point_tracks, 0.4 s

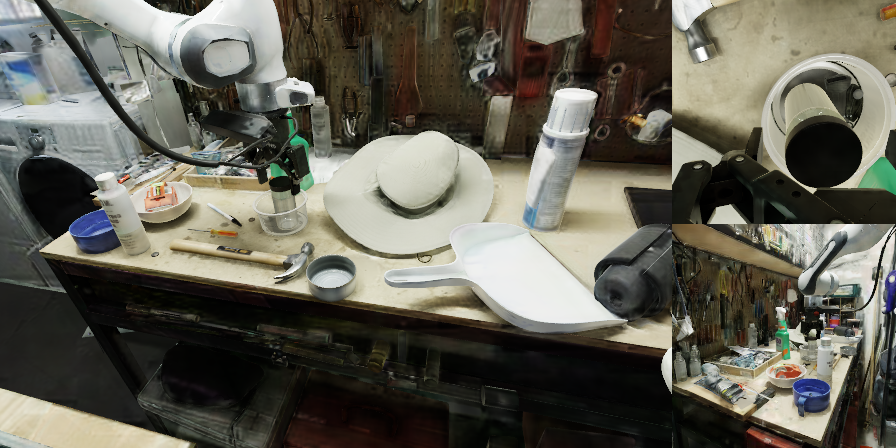R -114 -72 760, 6 82 57, -80 -30 52, 88. Camera 453, -6 -83 -56
0: (270.1, 132.0, 0.692)
1: (299.6, 195.7, 0.732)
2: (261.3, 182.4, 0.789)

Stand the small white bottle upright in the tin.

0: (265.8, 119.3, 0.678)
1: (295.7, 185.0, 0.718)
2: (257.2, 172.2, 0.774)
